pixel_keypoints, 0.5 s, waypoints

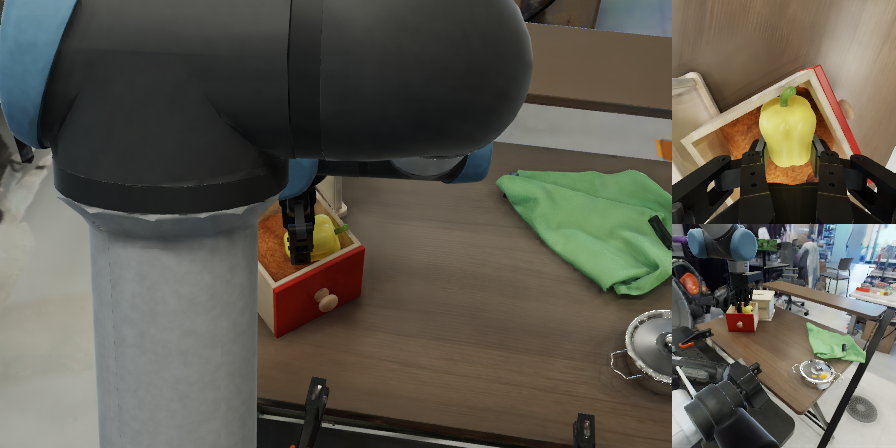R -41 15 1124, 1 69 73, 10 72 -68, 35. Camera 916, 0 -69 -73

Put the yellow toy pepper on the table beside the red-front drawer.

R459366477462480469464499490
